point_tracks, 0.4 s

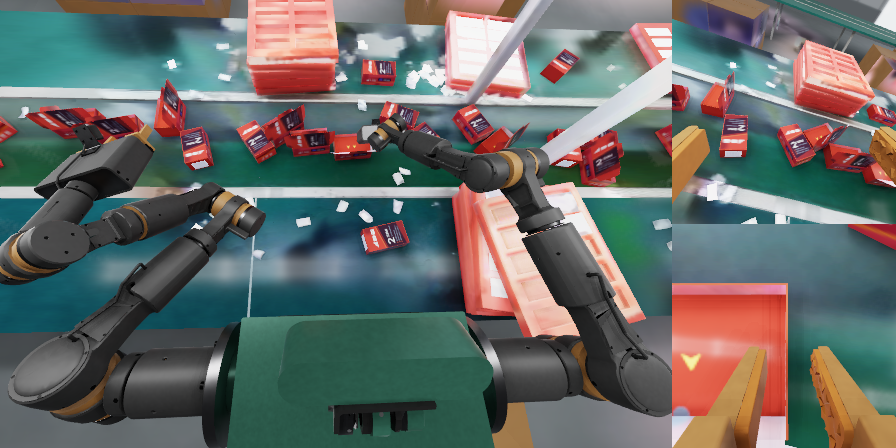R 136 -318 939, -10 -18 98, 99 -10 9, 19. L -397 -166 481, -6 -77 64, 96 -22 -17, 72. Camera 857, 5 -31 -95
0: (381.2, 133.4, 0.821)
1: (367.3, 139.4, 0.937)
2: (377.4, 138.7, 0.941)
10: (93.5, 177.8, 0.404)
11: (148.4, 130.3, 0.473)
12: (108.9, 143.6, 0.488)

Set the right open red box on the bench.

0: (379.6, 134.3, 0.841)
1: (366.1, 140.1, 0.956)
2: (376.1, 139.4, 0.960)
10: (93.4, 177.8, 0.404)
11: (148.2, 130.2, 0.473)
12: (108.7, 143.5, 0.488)
